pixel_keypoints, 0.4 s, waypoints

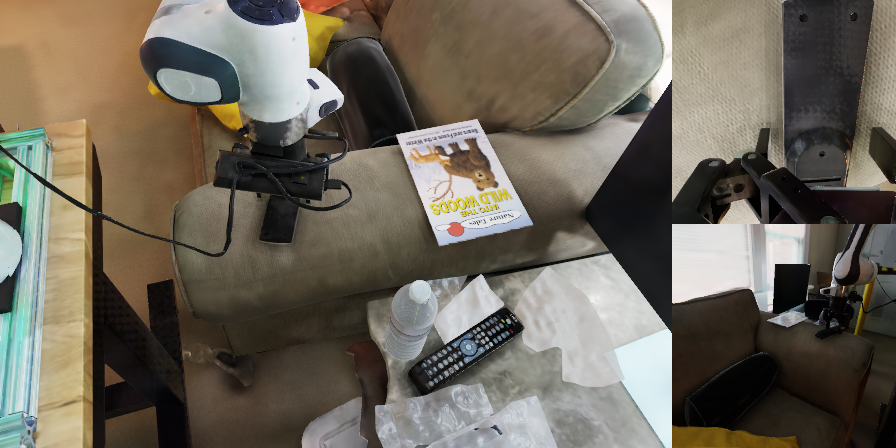R -81 -46 766, -2 51 86, -99 -12 4, 74. Camera 763, 0 -57 -82

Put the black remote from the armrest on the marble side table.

R444386495482464496420453497
